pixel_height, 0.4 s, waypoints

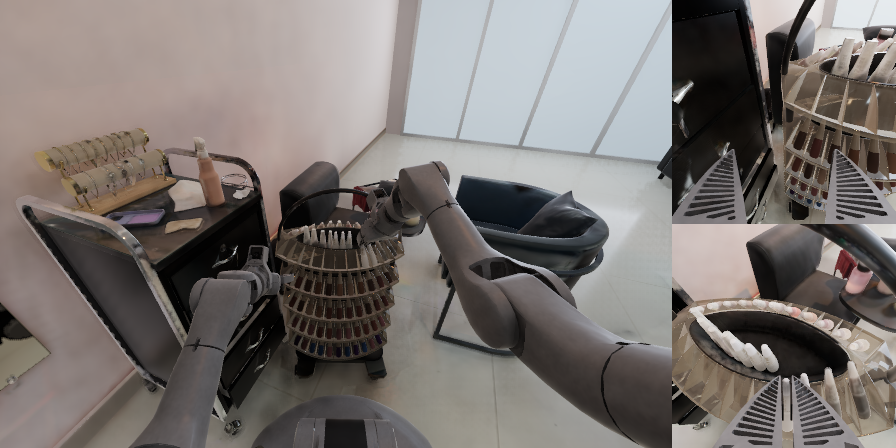R 93 545 712, -24 81 53, 94 6 33, 10. L -200 624 634, -1 64 77, 100 1 0, 119. Base. Camera 1314, 0 55 83, 100 -1 0

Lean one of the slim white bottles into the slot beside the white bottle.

R362243766498499499494 L272277690 B500500500
